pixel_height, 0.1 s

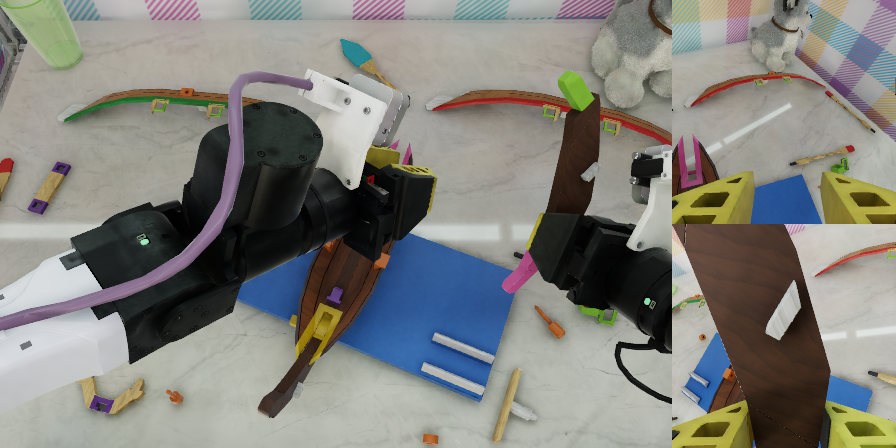R 188 459 231, -32 56 76, 91 41 7, 31. L 50 434 279, 72 39 58, 69 -28 -67, 33. Camera 714, -2 89 46, 100 2 0

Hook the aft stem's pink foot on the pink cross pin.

R477210275515475538469 L408157292505493492501
